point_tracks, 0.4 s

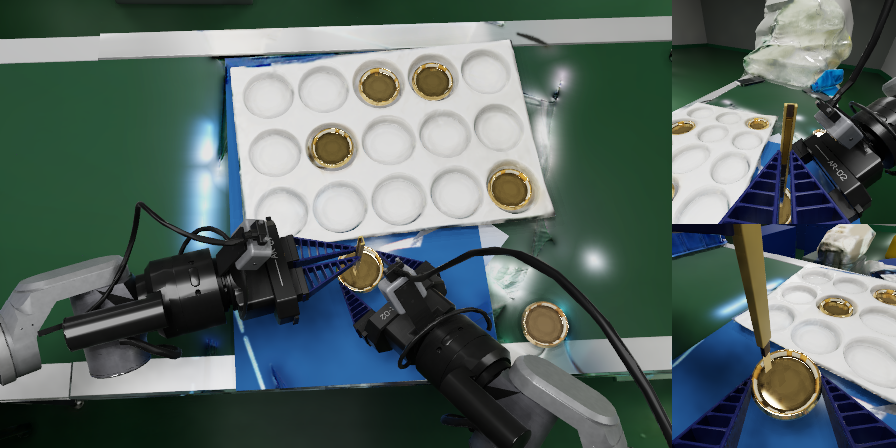R 37 65 833, -60 -52 61, 75 -63 21, 65. L 18 36 718, 96 -23 18, 28 88 -39, 10. Camera 879, 1 -30 -95
0: (422.6, 325.2, 0.760)
1: (339.4, 291.3, 0.824)
2: (385.2, 251.3, 0.842)
10: (251.9, 279.7, 0.696)
11: (354.9, 266.3, 0.712)
12: (347.5, 243.4, 0.724)

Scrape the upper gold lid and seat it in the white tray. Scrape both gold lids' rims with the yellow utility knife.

0: (440.6, 310.1, 0.766)
1: (368.2, 267.3, 0.835)
2: (391.7, 247.2, 0.844)
10: (228.4, 267.6, 0.698)
11: (330.3, 248.9, 0.716)
12: (325.4, 233.7, 0.723)
